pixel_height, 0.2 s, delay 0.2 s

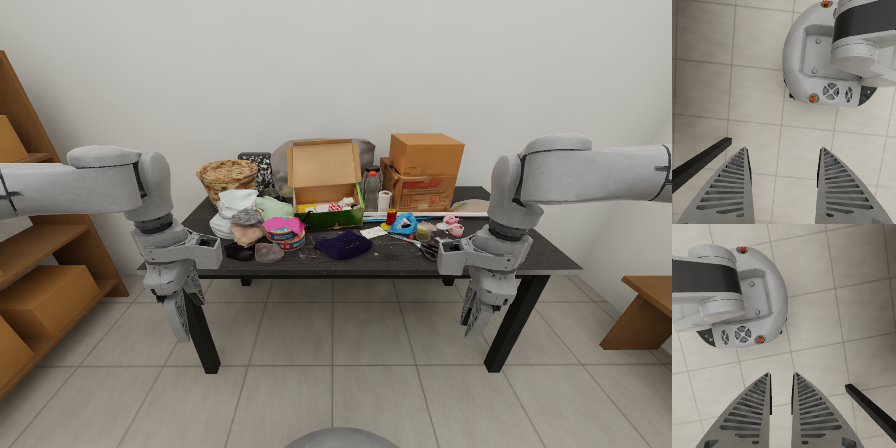R 285 479 389, 0 100 0, 18 0 98, 28. L -315 484 414, 0 100 1, 11 1 -99, 91. Base. Camera 649, 0 50 86, 100 -1 0

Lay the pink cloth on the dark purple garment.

R468327169500500500501 L192318165500500500501 B520496500
